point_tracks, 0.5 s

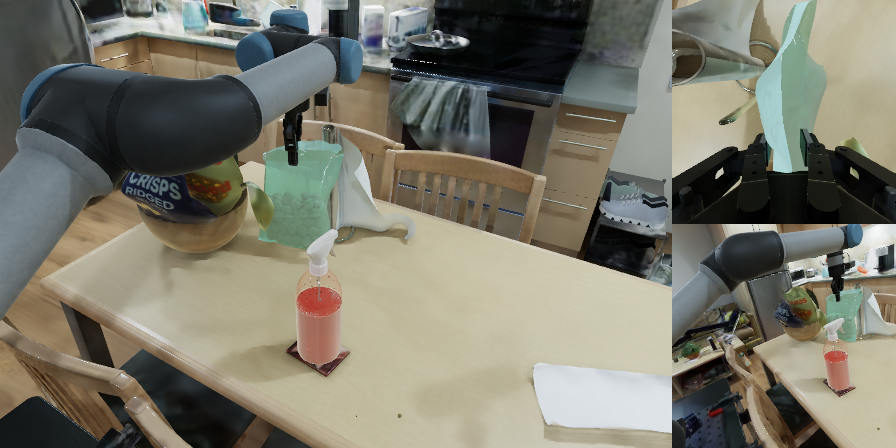R -96 -160 1118, -1 84 54, -5 53 -84, 29. Camera 719, 1 -84 -54
0: (292.3, 102.9, 1.054)
1: (295.4, 149.8, 1.139)
2: (292.7, 158.7, 1.097)

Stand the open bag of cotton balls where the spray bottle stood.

0: (330.5, 76.9, 0.952)
1: (332.9, 131.4, 1.033)
2: (327.0, 138.3, 1.001)
